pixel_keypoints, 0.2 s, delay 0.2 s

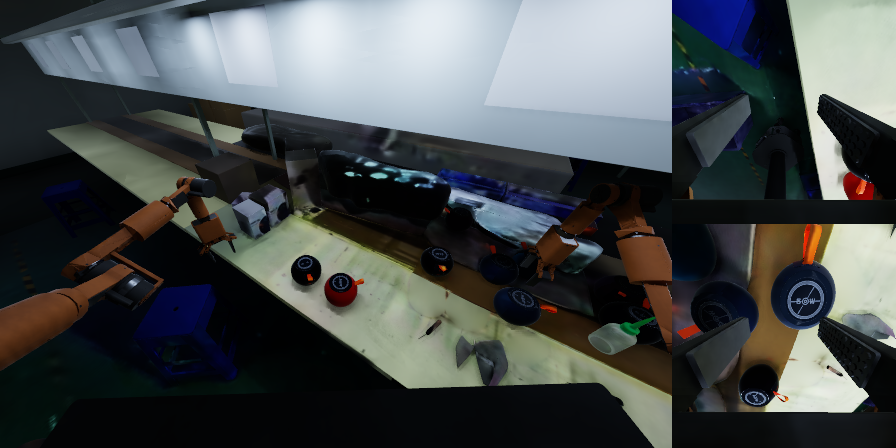R 644 173 724, 2 75 66, -36 62 -70, 71. L -451 129 867, 2 76 65, 76 -43 48, 70. Base. Camera 789, -3 -77 -64

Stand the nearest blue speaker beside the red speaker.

R758556399724575417735615398 L378515500402538503377557497 B500500500
